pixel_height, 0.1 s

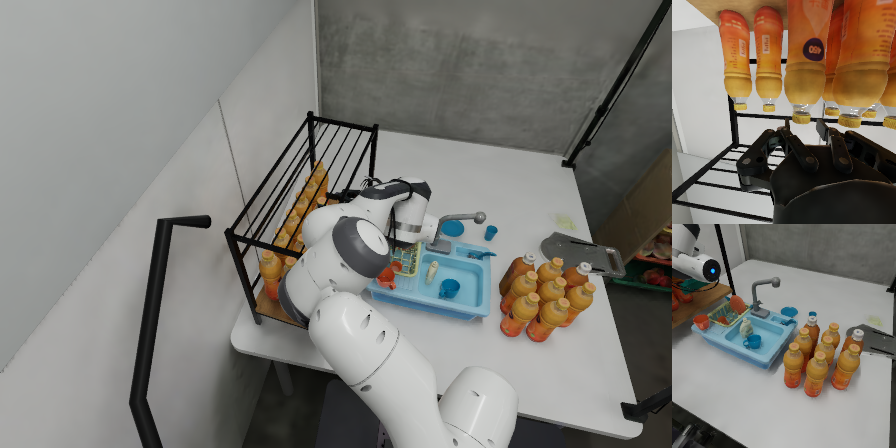R -34 834 812, -90 11 43, -43 2 -90, 52. Camera 1152, 0 76 65, 100 0 0

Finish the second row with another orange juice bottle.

R322203306497498499501
